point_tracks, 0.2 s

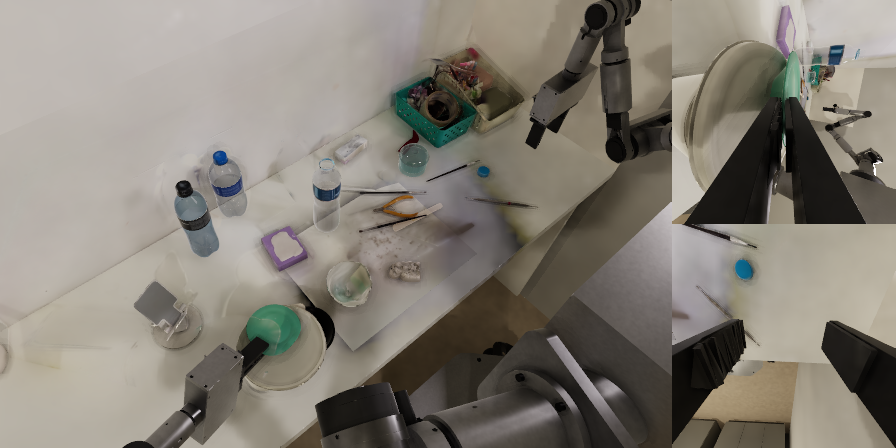R 489 -213 1146, -1 60 80, 76 -51 39, 72. L -141 224 876, 48 -41 78, 21 -81 -55, 3. Camera 952, 0 -58 -81
0: (563.1, 91.9, 1.049)
1: (531.7, 142.2, 1.128)
2: (554.9, 124.9, 1.164)
10: (212.8, 393.7, 0.782)
11: (258.7, 344.2, 0.869)
12: (257.1, 352.7, 0.882)

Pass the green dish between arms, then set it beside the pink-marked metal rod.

0: (563.1, 91.9, 1.049)
1: (531.8, 142.1, 1.128)
2: (554.8, 125.0, 1.163)
10: (213.5, 395.4, 0.783)
11: (259.3, 346.7, 0.871)
12: (258.0, 354.2, 0.882)
